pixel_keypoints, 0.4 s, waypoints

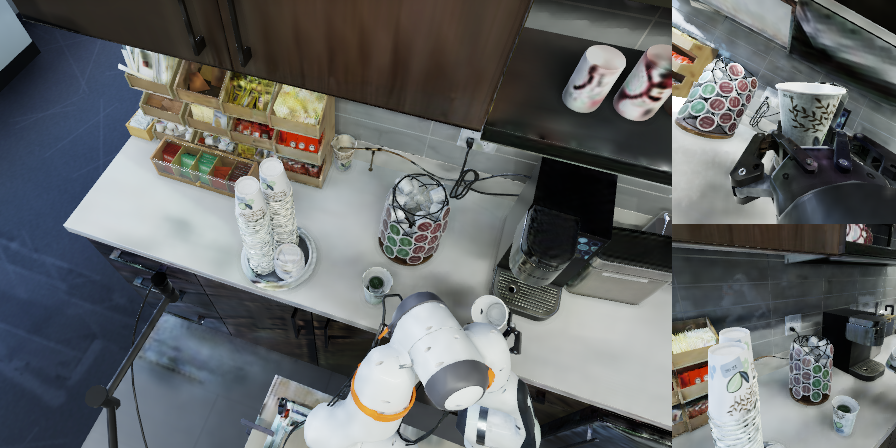R 420 231 1218, 18 -96 20, 83 4 -55, 71. Camera 1337, 0 -52 -85

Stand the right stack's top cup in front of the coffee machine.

R669729514652659528690666547
